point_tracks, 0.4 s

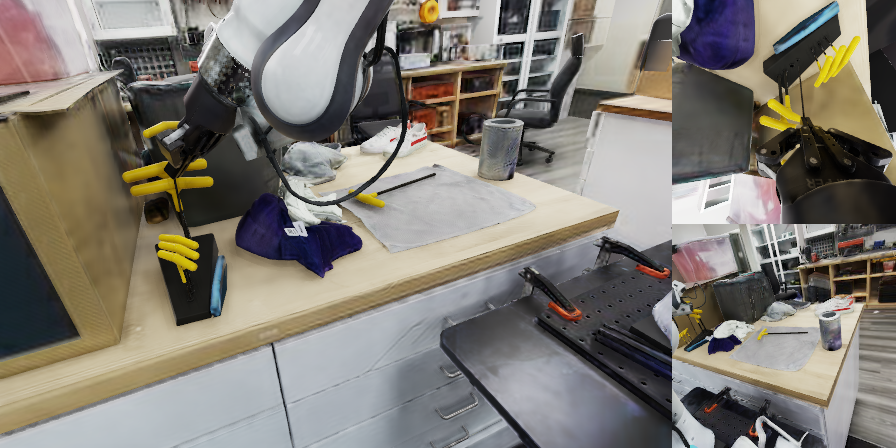R -245 -84 531, -65 56 51, -33 40 -85, 4. Camera 374, -6 -88 -47
0: (212.2, 111.7, 0.469)
1: (180.8, 166.7, 0.541)
2: (169.5, 170.8, 0.521)

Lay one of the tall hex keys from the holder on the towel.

0: (212.6, 109.5, 0.469)
1: (180.4, 165.2, 0.539)
2: (170.9, 168.6, 0.522)
